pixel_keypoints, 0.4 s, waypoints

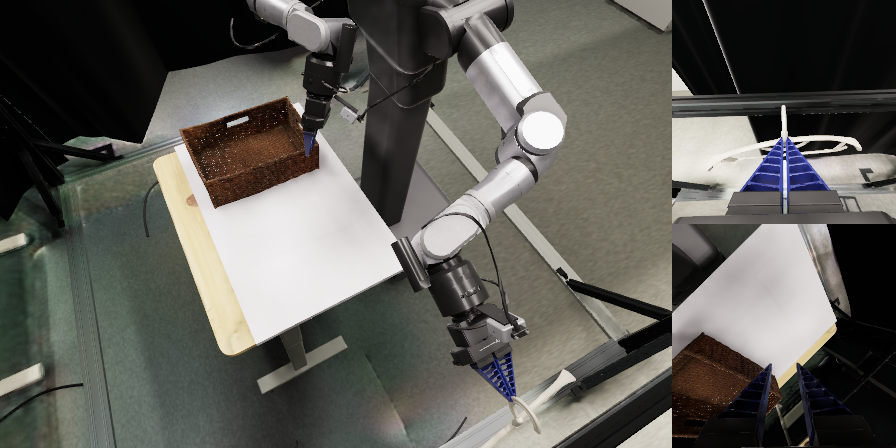R -68 -195 1041, -12 80 58, -16 56 -81, 37. L 290 284 656, 42 88 -22, -90 37 -24, 6. Camera 1052, 0 -54 -84

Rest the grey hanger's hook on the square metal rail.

R478323500476382503472397497 L641662498673767496682759494
